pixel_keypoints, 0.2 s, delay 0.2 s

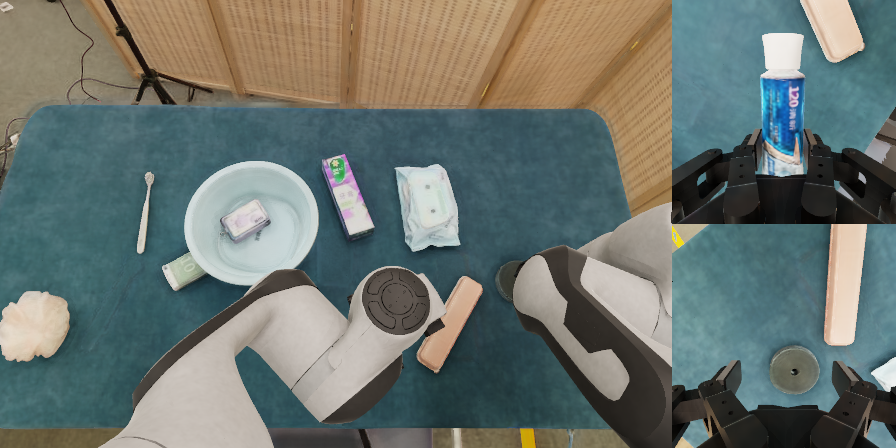R 350 126 714, -2 36 93, -83 -52 19, 80. L 59 193 728, 0 36 93, 47 82 -32, 35. Camera 862, 1 -36 -93

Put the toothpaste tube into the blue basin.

R728593515 L510597494507632500501617484
